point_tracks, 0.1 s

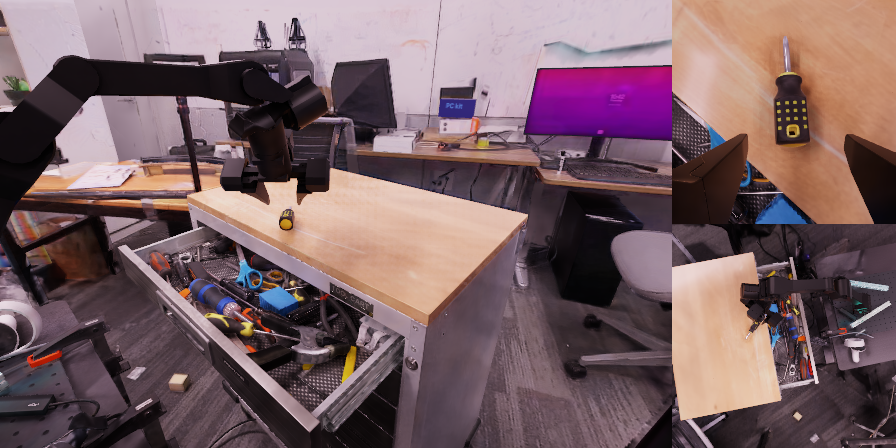R -102 -46 639, 3 56 83, 100 1 -4, 56. Camera 292, -1 -91 -41
0: (271.2, 154.7, 0.539)
1: (263.5, 199.8, 0.641)
2: (302.7, 200.2, 0.638)

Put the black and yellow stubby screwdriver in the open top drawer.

0: (274.3, 169.4, 0.564)
1: (266.7, 210.7, 0.666)
2: (304.4, 211.2, 0.662)
